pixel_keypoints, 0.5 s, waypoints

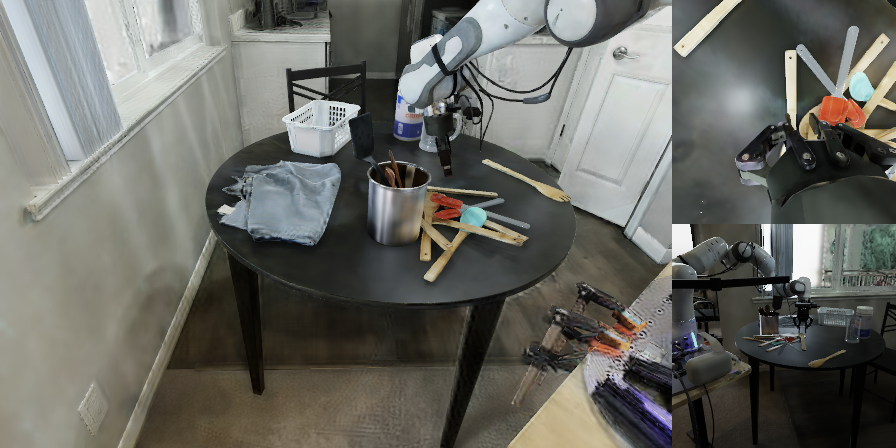R 312 -152 1087, 29 84 46, -18 52 -84, 36. Camera 551, 1 -83 -56

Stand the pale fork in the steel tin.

R599368514608420511608431519
